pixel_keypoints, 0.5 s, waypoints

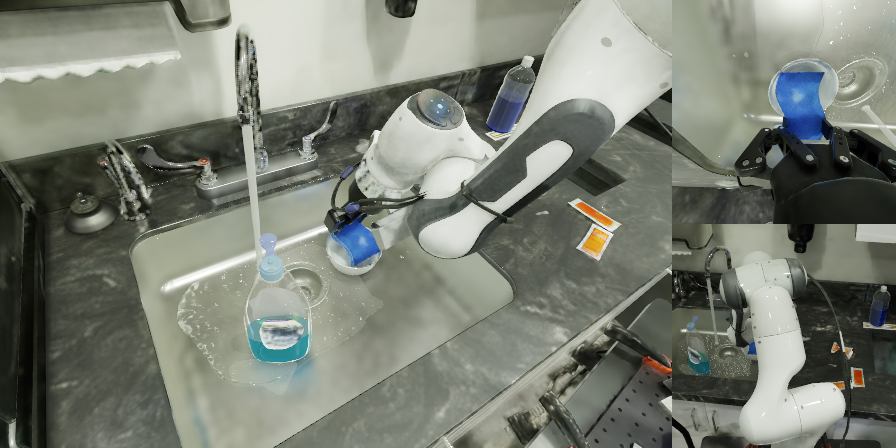R 20 1 746, -31 43 85, -80 37 -47, 61. Camera 467, 8 -70 -71

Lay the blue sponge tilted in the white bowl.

R526461515513496501497507527
